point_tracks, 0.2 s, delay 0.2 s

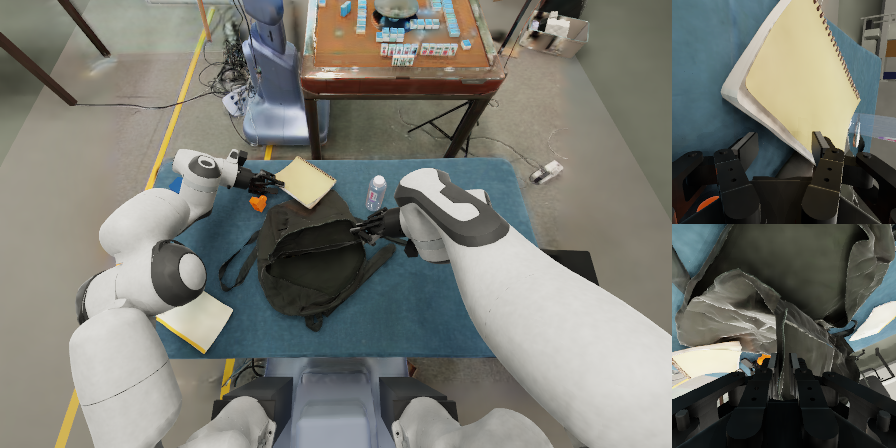R 61 15 740, -72 14 68, -44 67 -60, 10. L -217 -135 990, 83 19 53, 56 -34 -75, 50. Camera 890, -1 -39 -92
0: (395.9, 222.9, 0.658)
1: (360.3, 225.6, 0.749)
2: (356.0, 233.0, 0.731)
10: (244.9, 178.8, 0.926)
11: (281.3, 183.4, 0.964)
12: (273.8, 191.8, 1.016)

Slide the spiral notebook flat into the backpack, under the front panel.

0: (396.0, 223.0, 0.658)
1: (359.6, 226.8, 0.746)
2: (356.7, 231.8, 0.734)
10: (250.4, 178.5, 0.925)
11: (286.7, 182.9, 0.963)
12: (278.9, 191.4, 1.015)
